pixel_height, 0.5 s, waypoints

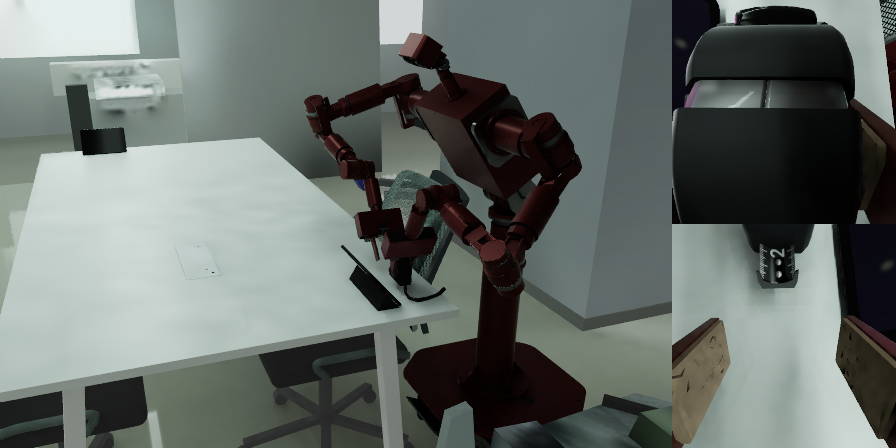R 154 780 1854, 18 83 -53, -95 0 -32, 49. L 190 766 1743, -13 87 47, 96 0 28, 43. Camera 839, 0 34 94, 100 0 0

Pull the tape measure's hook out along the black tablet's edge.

R389264042499500500489 L401266072500500500457
